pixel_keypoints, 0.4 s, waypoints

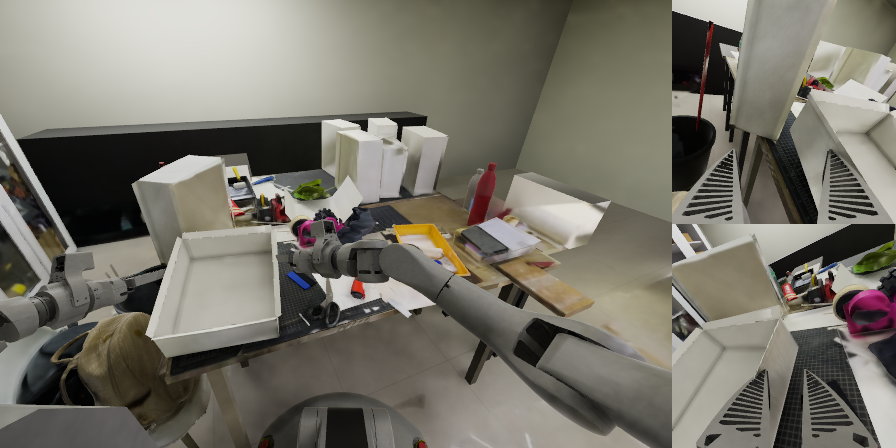R -149 101 796, -66 9 74, 75 9 66, 44. L -499 137 740, 20 -9 98, 96 -19 -22, 112. Base. Camera 590, 0 -87 -50

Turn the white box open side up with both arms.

R473560523439558517460558523 L279606524343577520302589521 B500500501
